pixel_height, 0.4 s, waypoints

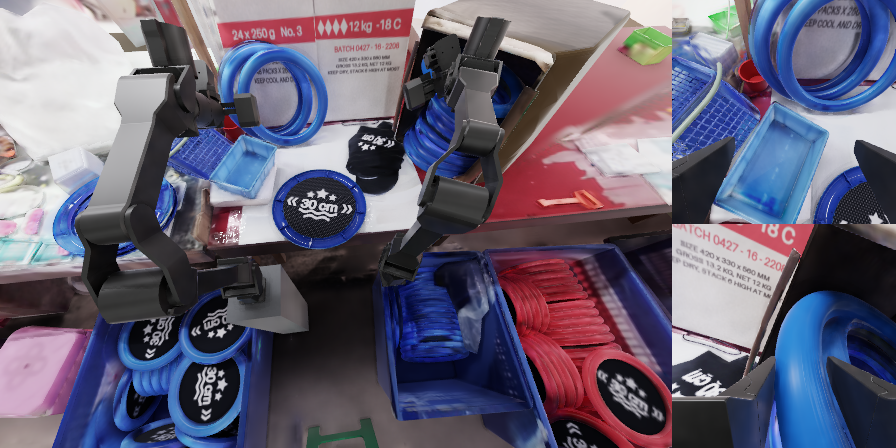R 260 332 619, -3 40 92, 91 -37 19, 32. L -261 345 469, -10 66 75, 99 0 14, 86. Camera 624, 1 88 47, 100 -1 0

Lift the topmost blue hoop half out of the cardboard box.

R407097317499486492493 L224118279
